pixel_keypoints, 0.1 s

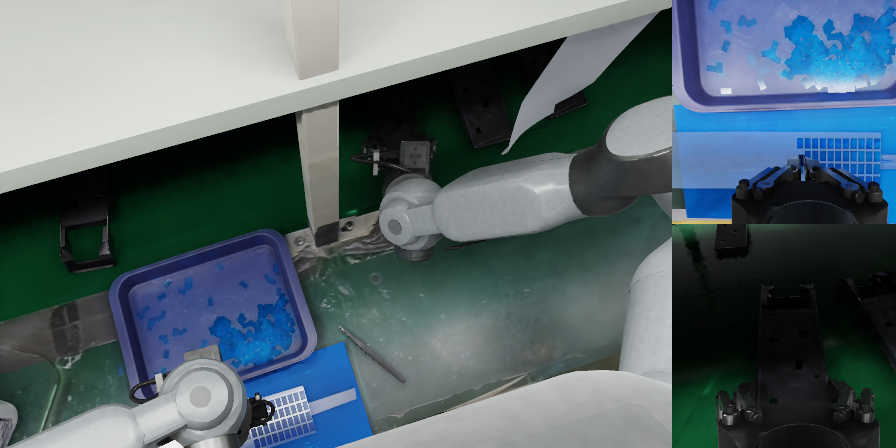R 103 -154 1204, -3 -47 88, 100 -4 1, 77. L -136 289 1015, 0 31 95, 96 -27 9, 7. Camera 1092, 0 -31 -95

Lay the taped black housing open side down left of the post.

R568410497537371497580368497 L396788498415790498401797498
